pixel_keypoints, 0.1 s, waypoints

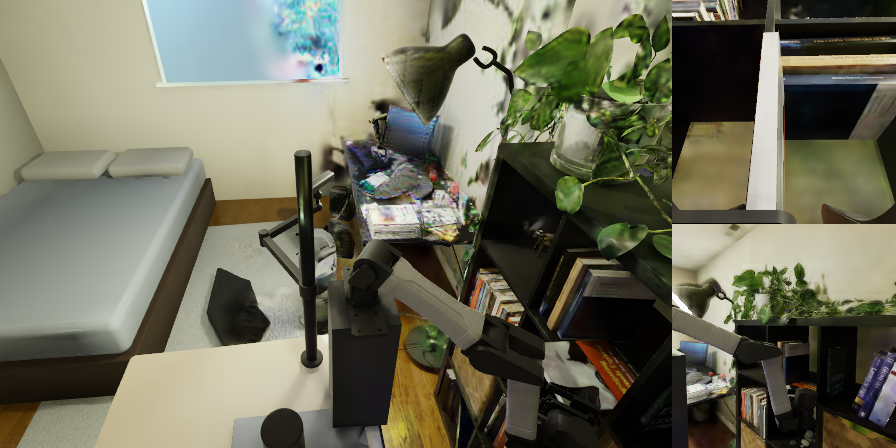R 589 408 858, 57 -44 69, 3 -83 -55, 66. Camera 838, 0 -83 -56

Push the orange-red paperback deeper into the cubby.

R743826506741776506757746505
